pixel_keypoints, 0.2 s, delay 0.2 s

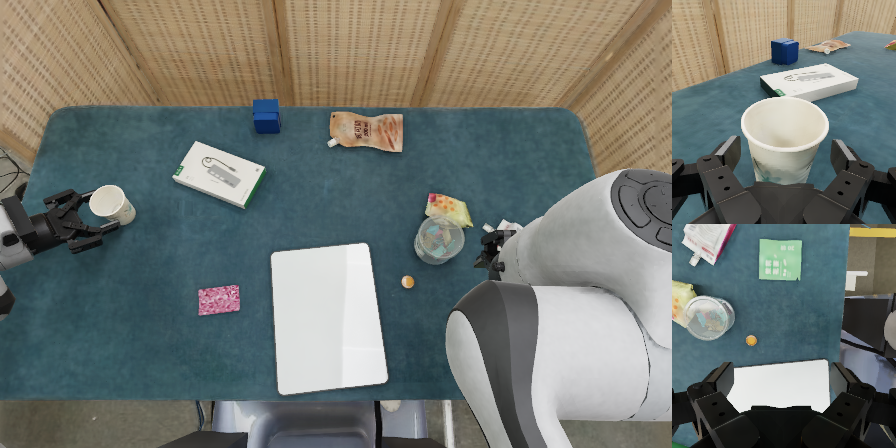R 216 104 572, -1 35 94, 0 94 -35, 85. L -502 -32 868, 74 -40 54, 60 75 -27, 80. Camera 869, 2 -36 -93

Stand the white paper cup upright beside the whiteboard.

L219507514290502516269450517
